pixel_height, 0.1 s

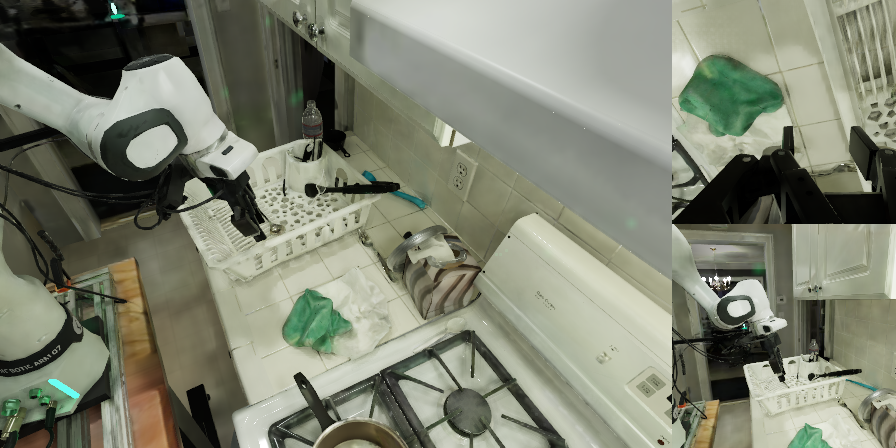R -152 520 530, 29 96 3, -20 3 98, 42. Camera 712, 0 69 72, 100 0 0

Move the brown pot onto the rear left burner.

R266241190498504503501
